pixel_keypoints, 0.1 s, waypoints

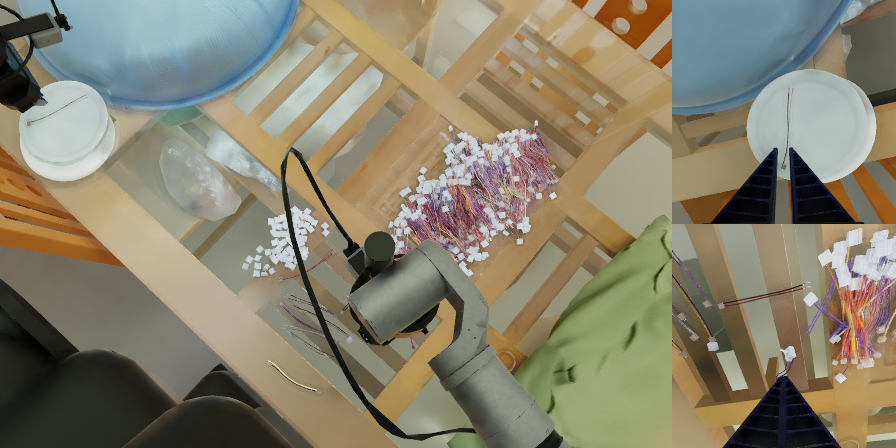R 98 153 949, 1 24 97, 79 -59 14, 2. L -482 -207 976, 12 14 98, 57 80 -19, 14. Camera 996, 0 -23 -97

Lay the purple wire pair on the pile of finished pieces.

R569630491557644493566635492 L156267495210325495199298496
